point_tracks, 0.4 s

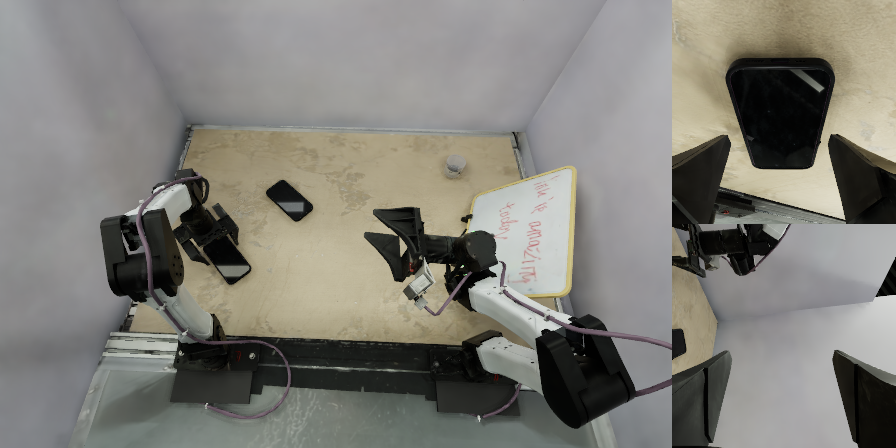R 79 8 713, -99 -9 -8, 12 -50 -86, 88. L -321 71 965, 0 48 88, 75 -58 31, 88. Camera 910, -1 -49 -87
0: (431.8, 233.5, 0.723)
1: (369.3, 240.2, 0.759)
2: (380.8, 214.3, 0.667)
10: (205.3, 229.5, 0.859)
11: (236.1, 238.2, 0.982)
12: (202.5, 261.6, 0.948)

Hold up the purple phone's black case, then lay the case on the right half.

0: (431.8, 233.5, 0.723)
1: (369.4, 240.2, 0.759)
2: (380.9, 214.3, 0.666)
10: (207.8, 231.1, 0.878)
11: (237.7, 240.5, 0.999)
12: (204.8, 263.6, 0.964)
